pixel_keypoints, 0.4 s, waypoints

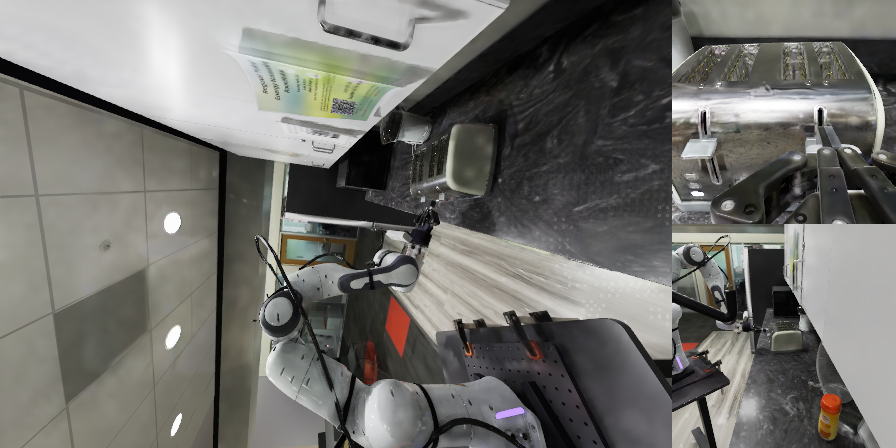R 366 -77 743, 36 -93 4, 17 2 -98, 0. Camera 631, -98 -10 -15

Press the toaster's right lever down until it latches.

R587507502596464507601464491
